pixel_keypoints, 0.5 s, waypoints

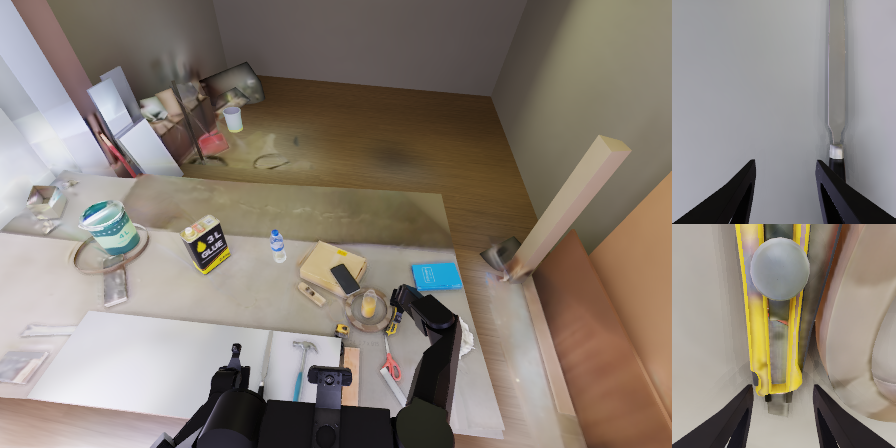R 285 369 1401, -3 53 85, -93 -33 17, 43. L -337 532 1096, -2 33 94, 100 3 1, 44. Camera 1281, 2 -69 -72

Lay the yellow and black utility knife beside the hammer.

R568610499568627500558621498 L395732500415725500394724500
